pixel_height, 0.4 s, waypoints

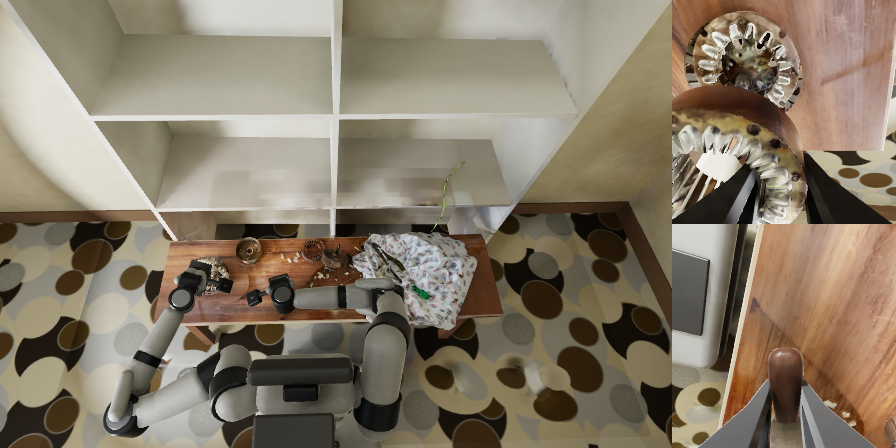R -156 1241 441, -1 100 1, -31 -1 95, 17. L -432 1186 481, -24 94 25, -22 20 -96, 26. Camera 1342, 1 86 51, 100 -1 0

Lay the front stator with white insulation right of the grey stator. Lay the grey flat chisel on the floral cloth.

R285300099497500498483 L199280163502502500474
